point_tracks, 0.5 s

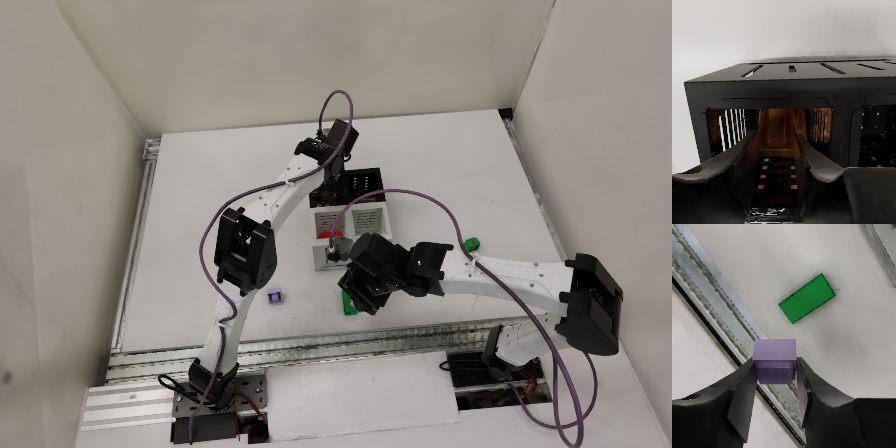R 54 165 899, -50 29 82, 49 -68 54, 31. L -20 -83 1058, -4 3 100, 100 -6 4, 31. Camera 966, -2 -53 -85
0: (394.5, 290.5, 0.801)
1: (355.3, 308.7, 0.885)
2: (366.0, 290.4, 0.912)
10: (329.0, 186.1, 0.938)
11: (337.9, 191.1, 1.059)
12: (318.2, 192.2, 1.057)

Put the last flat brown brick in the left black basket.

0: (394.6, 290.6, 0.801)
1: (356.6, 306.8, 0.888)
2: (365.0, 292.4, 0.910)
10: (329.1, 185.4, 0.940)
11: (336.4, 191.1, 1.060)
12: (320.8, 192.4, 1.059)
